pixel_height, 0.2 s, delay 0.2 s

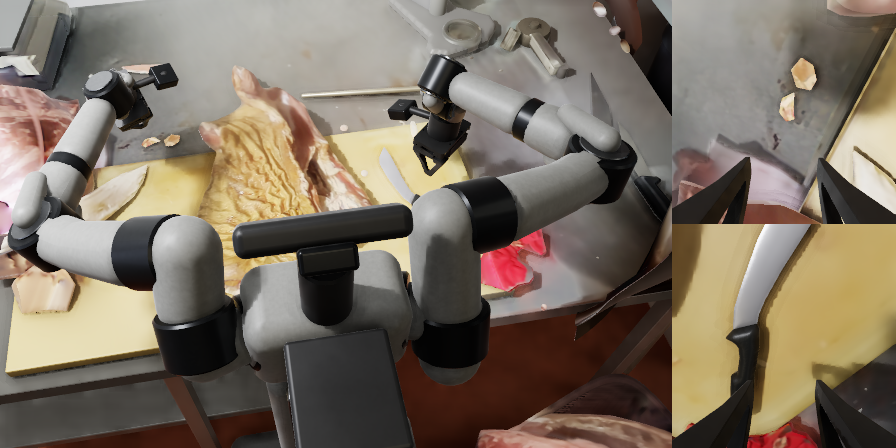R 194 925 813, -3 100 -2, 61 3 80, 41. L -398 909 926, 1 91 42, 49 36 -79, 43. Camera 1040, 0 81 59, 100 0 0

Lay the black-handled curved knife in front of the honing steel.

R437177110496507502501 L137115131500500500501
